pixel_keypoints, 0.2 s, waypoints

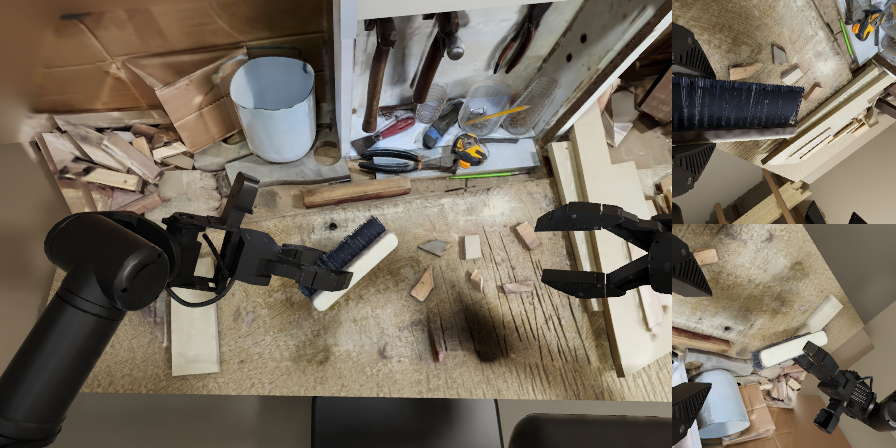R 285 38 548, -80 2 60, -32 -86 -41, 80. L 4 77 638, 85 21 49, 41 33 -85, 59. Camera 864, -1 -36 -93

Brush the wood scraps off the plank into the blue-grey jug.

R790528495690571499677493493 L471530501544566507535550456
